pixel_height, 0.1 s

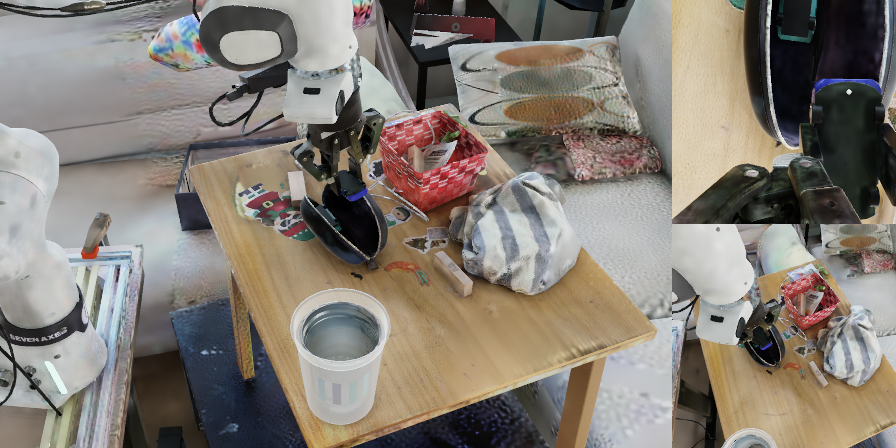R 3 728 911, 12 99 8, 85 -15 51, 31. Camera 867, -1 66 75, 100 1 0

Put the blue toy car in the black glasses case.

R348191117500501499470
